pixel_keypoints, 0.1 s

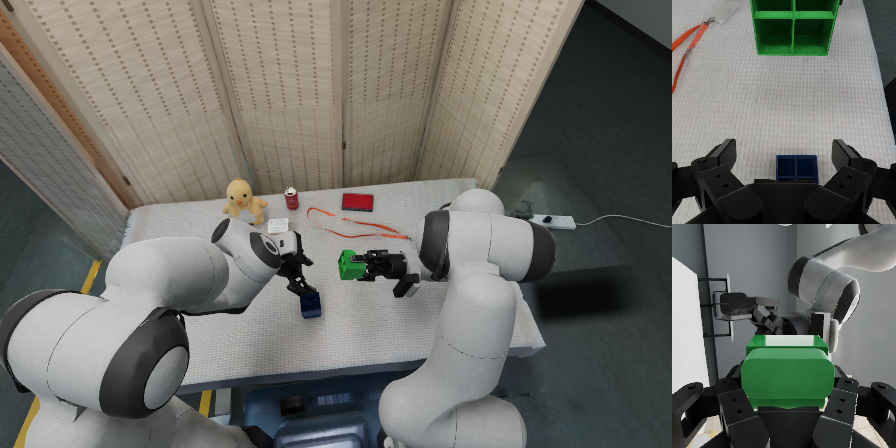R 44 119 988, -96 -4 -27, 23 -63 -74, 60. L -72 155 1024, 59 43 68, 14 78 -61, 85. Camera 1078, -2 -62 -79

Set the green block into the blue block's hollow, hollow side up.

R554563500514569485517557515 L443553470482596452479544461
